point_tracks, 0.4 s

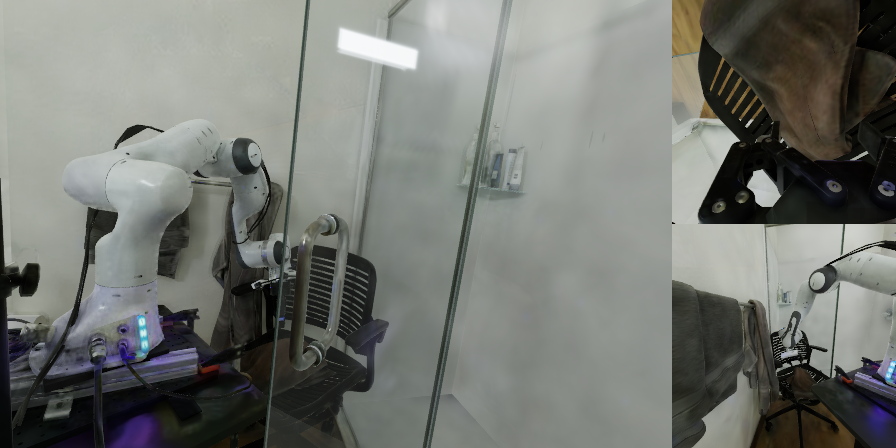R -203 384 1240, 6 99 -16, -13 16 98, 83. Camera 545, 11 -98 -15
0: (280.9, 293.6, 1.259)
1: (281.5, 328.1, 1.190)
2: (282.4, 324.3, 1.291)

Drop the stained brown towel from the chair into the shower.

0: (281.1, 307.5, 1.286)
1: (283.0, 341.1, 1.208)
2: (283.8, 338.6, 1.308)
